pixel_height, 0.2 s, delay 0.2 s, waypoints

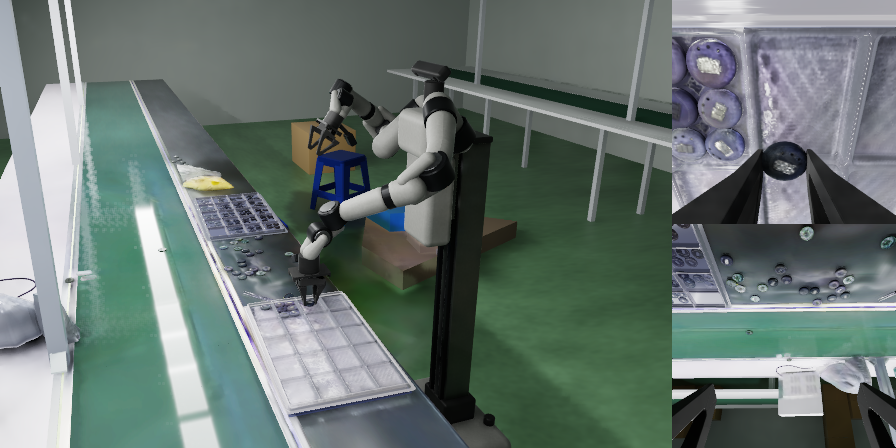R -68 483 2045, -54 82 -19, 34 0 -94, 89. L -71 778 1529, 0 100 1, 95 0 31, 27. Camera 828, 0 34 94, 100 0 0

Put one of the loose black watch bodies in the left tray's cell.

R315149345500500500500 L309303045500500500493
